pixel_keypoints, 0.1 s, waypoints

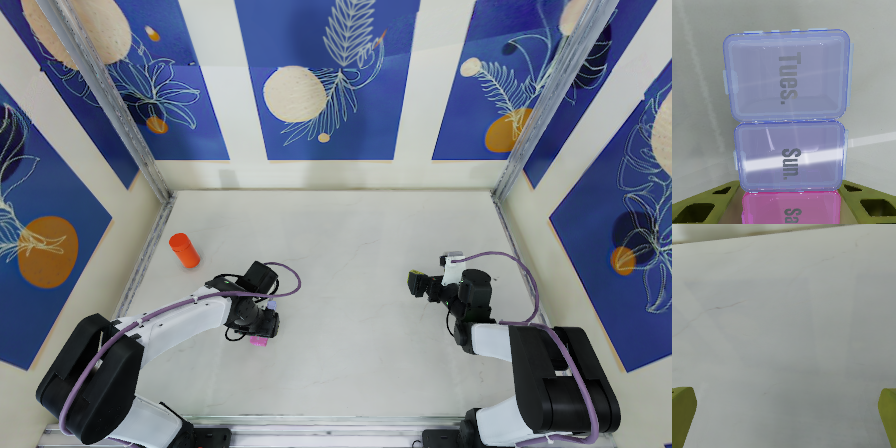R 252 129 887, -24 -41 88, 97 -4 25, 93. L -188 263 845, 7 50 87, 99 9 -12, 39. Camera 860, -1 -63 -78

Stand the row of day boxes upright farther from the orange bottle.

R615616496 L430618510447635518426641500
